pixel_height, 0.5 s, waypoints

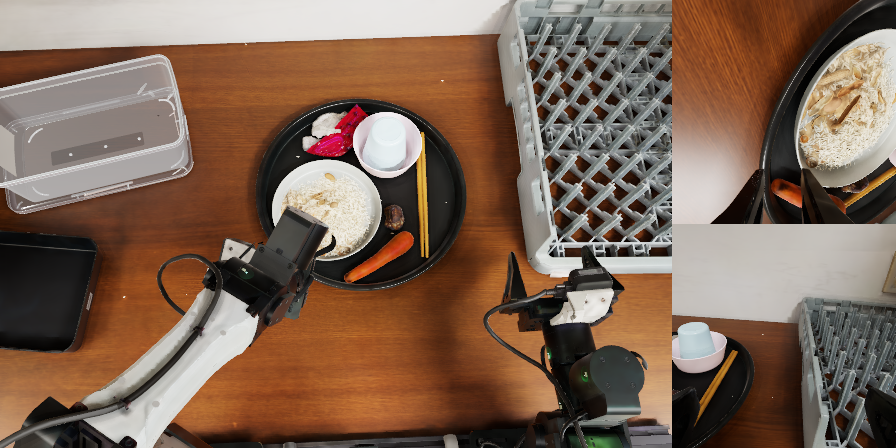R 288 710 229, -6 7 100, 100 -6 6, 94. L -60 805 243, 10 91 40, 24 -42 88, 22. Camera 893, 0 93 37, 100 0 0

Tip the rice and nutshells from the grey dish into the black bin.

R549259183 L304264086500496498499
